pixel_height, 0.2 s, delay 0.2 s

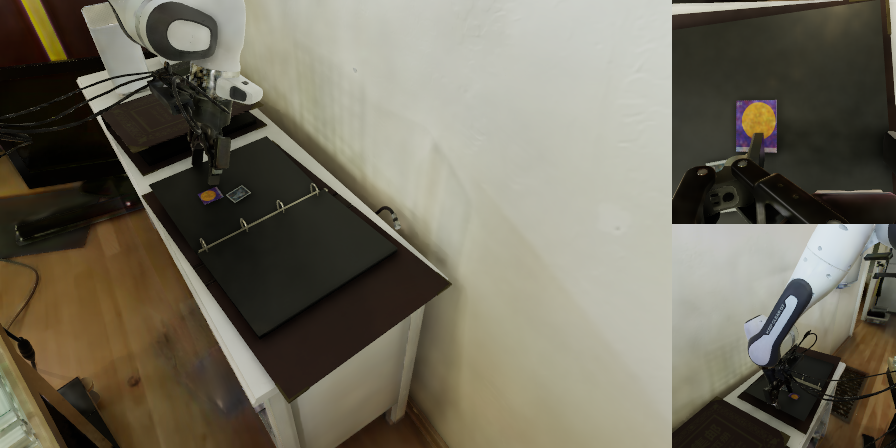R -284 534 711, -25 93 -27, -58 8 81, 87. Camera 570, -2 69 72, 100 3 0

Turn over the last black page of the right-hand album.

R202170059498501499499
